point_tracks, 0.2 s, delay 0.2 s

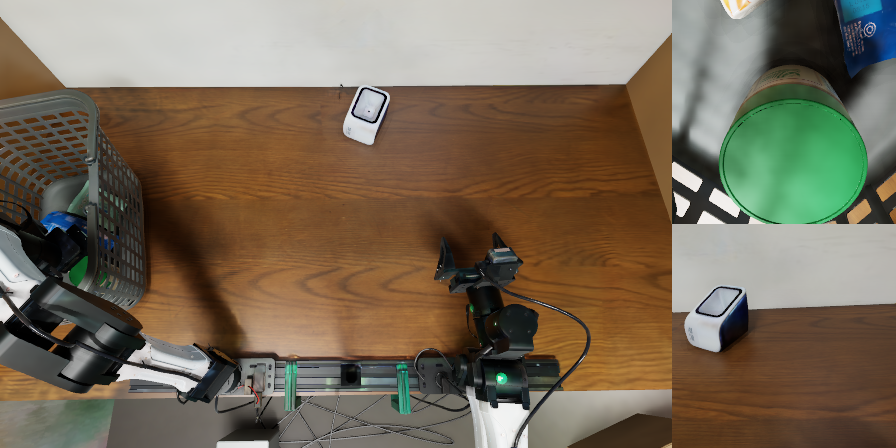R 256 34 723, -10 -90 42, 99 -8 6, 97. L -515 87 745, -6 30 95, 63 -73 27, 87. Camera 871, 0 -35 -94
0: (485.7, 303.7, 0.674)
1: (439.3, 244.4, 0.720)
2: (498.8, 239.1, 0.727)
10: (32.5, 254.6, 0.630)
11: (97.1, 247.9, 0.759)
12: (52.8, 288.9, 0.730)

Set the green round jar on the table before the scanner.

0: (485.7, 303.7, 0.674)
1: (439.3, 244.3, 0.720)
2: (498.9, 239.1, 0.727)
10: (50.5, 259.7, 0.669)
11: (109.1, 252.7, 0.798)
12: (67.8, 291.5, 0.770)
